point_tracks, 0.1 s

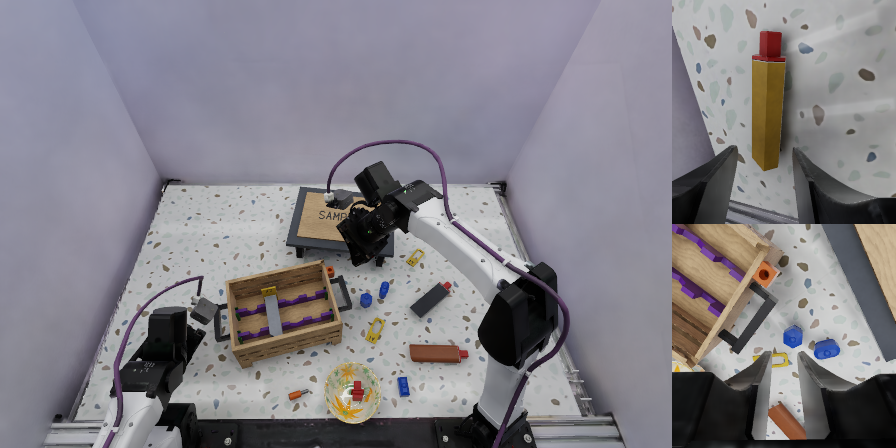R 48 76 824, -46 38 80, 60 -54 60, 21. L -381 280 795, -38 1 93, 77 56 31, 42. Camera 871, 2 -62 -78
0: (386.8, 239.0, 0.728)
1: (351.6, 262.6, 0.812)
2: (361.7, 251.9, 0.837)
10: (159.6, 370.4, 0.684)
11: (176.5, 357.0, 0.804)
12: (150.8, 344.3, 0.785)

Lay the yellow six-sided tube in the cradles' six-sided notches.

0: (386.8, 239.1, 0.728)
1: (351.5, 262.7, 0.812)
2: (361.8, 251.9, 0.837)
10: (159.1, 368.0, 0.683)
11: (176.4, 352.9, 0.804)
12: (150.5, 340.1, 0.784)
